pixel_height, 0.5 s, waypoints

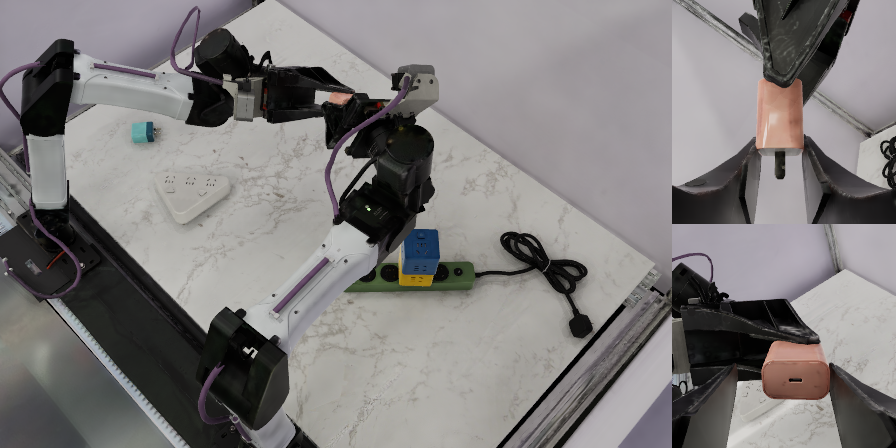R 22 758 715, -35 -7 93, 86 38 35, 63. L 11 781 749, 75 -31 -59, -11 82 -56, 27. Camera 1175, 0 83 56, 100 0 0

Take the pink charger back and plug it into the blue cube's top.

R351107412500501499499 L341103392501501501473
